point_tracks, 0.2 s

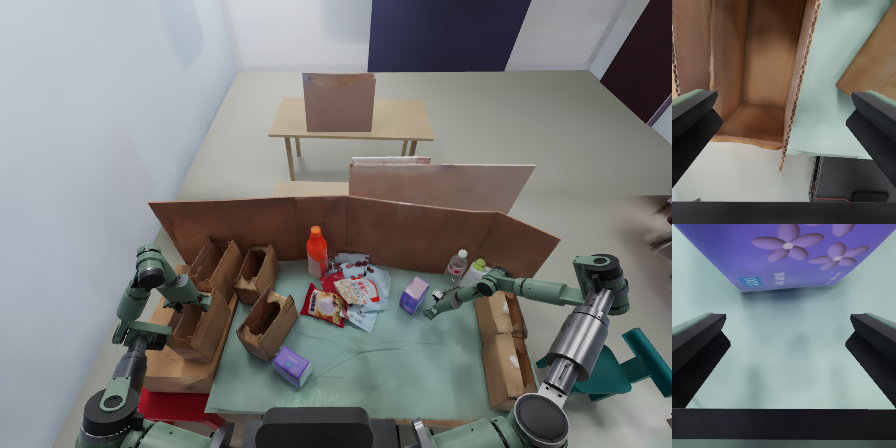R 390 343 1280, -28 42 87, 69 -54 48, 74. L -485 294 1060, 1 66 76, 100 -4 2, 75. Camera 1254, -1 -67 -75
0: (447.5, 301.2, 1.176)
1: (424.0, 314.8, 1.258)
2: (436.5, 299.6, 1.303)
10: (180.5, 292.9, 0.970)
11: (208.2, 309.4, 1.061)
12: (180.1, 310.7, 1.059)

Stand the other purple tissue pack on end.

0: (448.6, 299.2, 1.167)
1: (424.9, 313.1, 1.248)
2: (437.6, 297.7, 1.293)
10: (181.1, 293.3, 0.969)
11: (208.8, 309.7, 1.061)
12: (180.6, 311.0, 1.059)
